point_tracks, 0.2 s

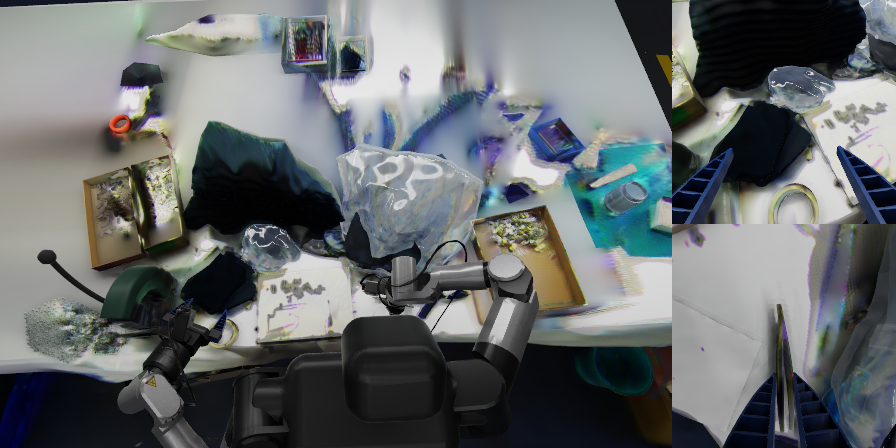R 198 261 1296, 1 36 93, 23 -91 35, 14. L -371 245 1104, 26 -52 81, 95 29 -12, 102. Camera 1328, -1 -36 -93
0: (399.5, 294.3, 1.185)
1: (393.5, 306.0, 1.290)
2: (395.4, 296.1, 1.302)
10: (182.8, 341.1, 1.007)
11: (226.6, 315.6, 1.097)
12: (187.9, 302.3, 1.111)

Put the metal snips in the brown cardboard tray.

0: (401.7, 290.7, 1.141)
1: (395.6, 300.7, 1.250)
2: (396.8, 294.8, 1.257)
